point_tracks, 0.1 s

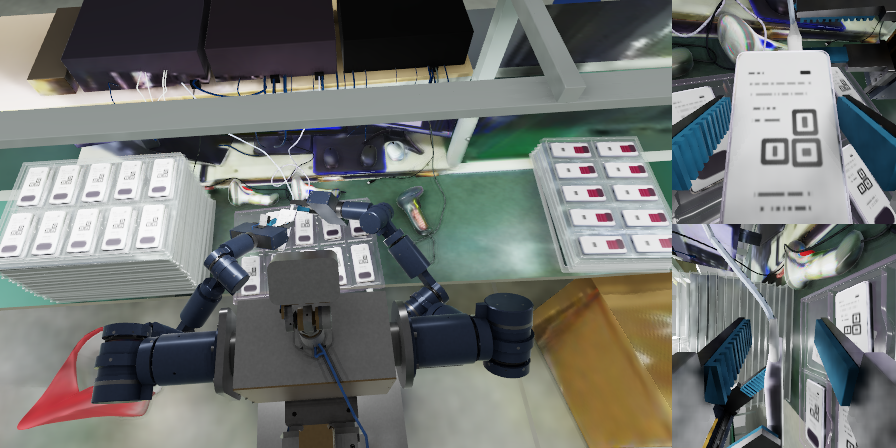R -127 -60 1363, -88 -10 47, 40 40 83, 40. L -173 -5 1338, 48 -32 82, 88 11 -47, 62. Camera 1278, -2 -49 -87
0: (329.0, 208.5, 1.306)
1: (293.0, 201.7, 1.338)
2: (301.6, 209.6, 1.388)
10: (259.2, 235.3, 1.240)
11: (293.1, 224.0, 1.319)
12: (272.5, 221.1, 1.357)

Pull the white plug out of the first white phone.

0: (327.1, 208.2, 1.309)
1: (294.0, 204.0, 1.357)
2: (296.9, 206.7, 1.373)
10: (259.2, 235.3, 1.240)
11: (291.0, 223.7, 1.322)
12: (274.4, 221.4, 1.353)
